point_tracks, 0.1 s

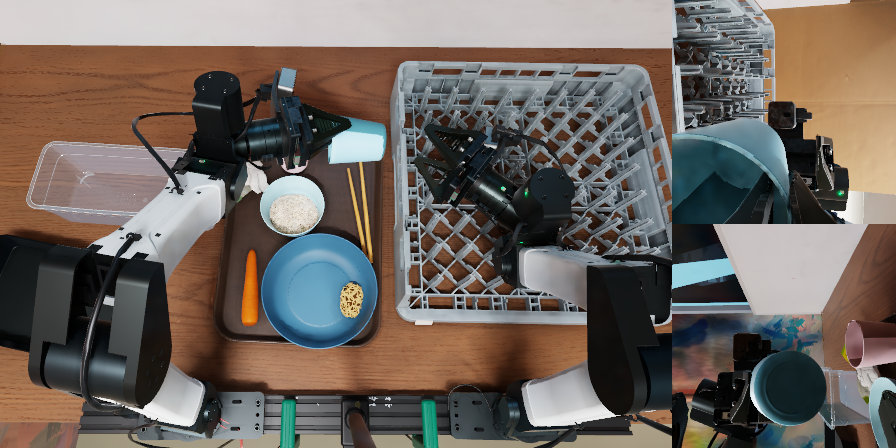R 142 -117 667, -78 -60 21, -1 34 94, 90. L 8 -147 642, 95 -22 25, 17 -32 -93, 7. Camera 792, 0 -33 -94
0: (492.8, 193.6, 0.642)
1: (435.0, 129.5, 0.615)
2: (420.2, 165.4, 0.719)
10: (262.0, 139.1, 0.613)
11: (342.7, 120.8, 0.630)
12: (339.5, 130.4, 0.655)

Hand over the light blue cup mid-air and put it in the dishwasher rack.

0: (492.0, 192.2, 0.641)
1: (434.2, 128.1, 0.614)
2: (419.4, 163.8, 0.717)
10: (261.9, 139.2, 0.613)
11: (342.3, 122.4, 0.633)
12: (339.9, 129.5, 0.651)
